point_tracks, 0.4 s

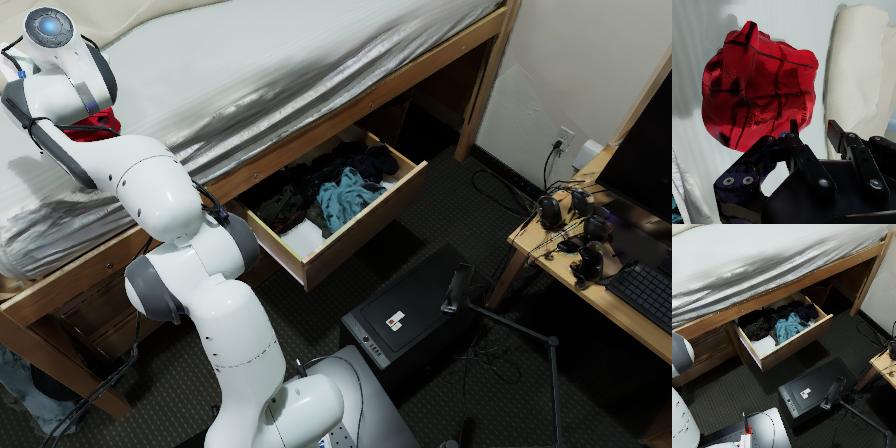R -611 -329 1086, -44 -3 90, -45 -86 -25, 40. Camera 855, 0 -57 -82
0: (61.4, 64.4, 0.978)
1: (73.3, 91.0, 1.094)
2: (57.8, 66.3, 1.079)

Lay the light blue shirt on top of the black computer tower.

0: (60.4, 64.6, 0.979)
1: (72.7, 91.3, 1.094)
2: (57.1, 66.6, 1.079)
